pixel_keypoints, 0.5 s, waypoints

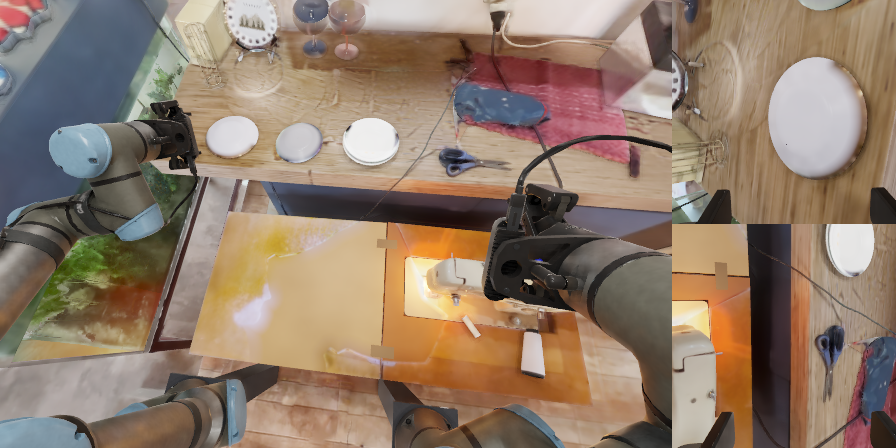R 265 10 422, 11 -23 97, 6 -97 -24, 87. L -362 -228 692, 9 -38 92, 8 92 37, 88. Camera 843, -5 -37 -93

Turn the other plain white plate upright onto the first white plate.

R723550500663560501677456499 L334366531368391526361326524
